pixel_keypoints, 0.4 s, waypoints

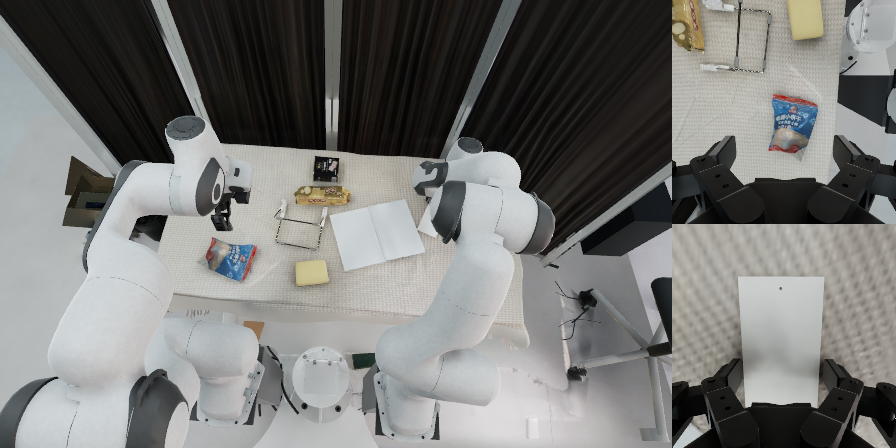R 362 -69 1367, -2 45 89, 89 41 -19, 72. L -265 -30 992, 1 43 90, -5 90 -43, 85. Camera 1190, 2 -45 -89

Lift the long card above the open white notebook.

R613442498594464497613476499
